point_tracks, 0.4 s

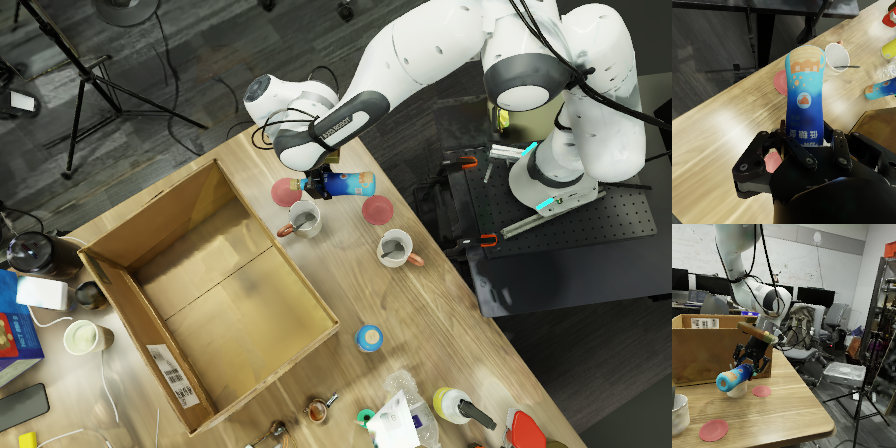R -18 -94 1167, 40 49 78, -9 86 -49, 59. Camera 1233, 0 -27 -96
0: (307.4, 157.5, 1.073)
1: (330.3, 173.2, 1.186)
2: (327.3, 199.5, 1.147)

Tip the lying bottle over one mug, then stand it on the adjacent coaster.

0: (311.6, 171.5, 1.054)
1: (336.3, 196.3, 1.150)
2: (337.6, 208.3, 1.124)
